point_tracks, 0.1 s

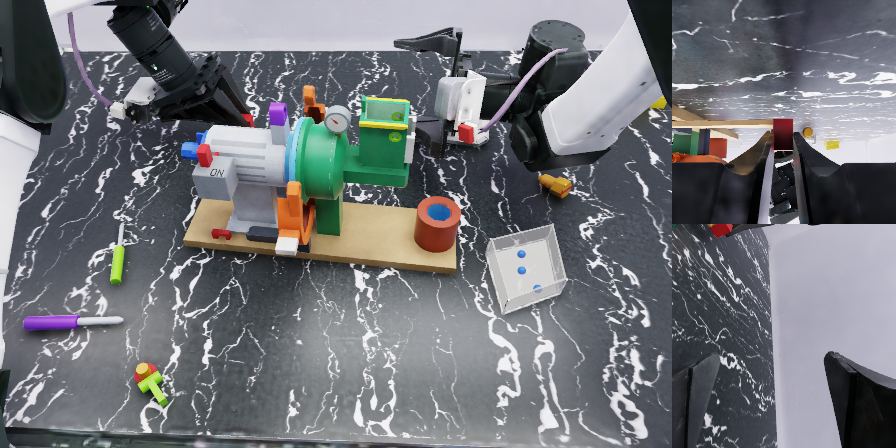R 84 -191 677, -98 -14 14, 6 -88 -47, 90. L -142 -149 727, 45 63 63, 14 -75 65, 16. Camera 483, -2 -67 -74
0: (490.4, 91.0, 0.660)
1: (394.1, 121.8, 0.703)
2: (403.9, 38.3, 0.650)
10: (183.7, 49.6, 0.651)
11: (240.6, 112.7, 0.738)
12: (234.0, 128.1, 0.715)

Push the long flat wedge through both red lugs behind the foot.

0: (490.4, 91.0, 0.660)
1: (394.1, 121.8, 0.703)
2: (403.9, 38.2, 0.650)
10: (187.5, 55.5, 0.652)
11: (244.6, 117.9, 0.738)
12: (238.5, 132.3, 0.717)
